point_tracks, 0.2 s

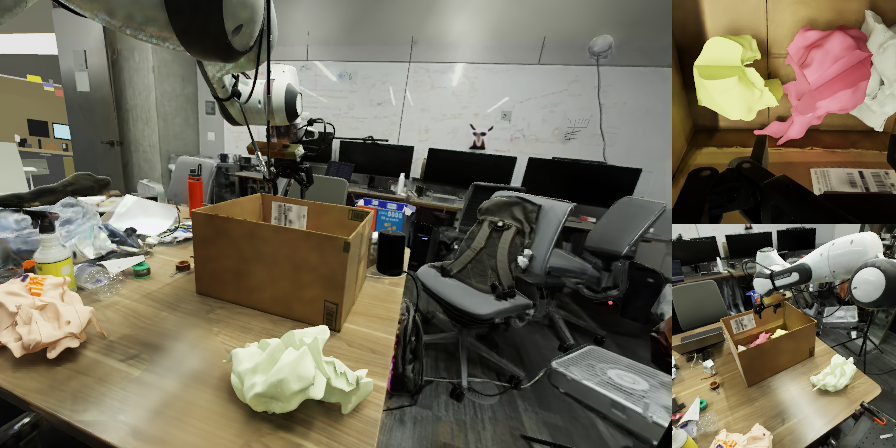R -141 -81 835, -1 89 46, -96 -15 25, 83. Camera 464, 9 -96 -26
0: (286.5, 157.7, 0.779)
1: (305.0, 199.4, 0.822)
2: (274.1, 195.2, 0.848)

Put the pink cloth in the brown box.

0: (285.9, 157.4, 0.779)
1: (304.2, 199.2, 0.822)
2: (273.2, 194.8, 0.848)
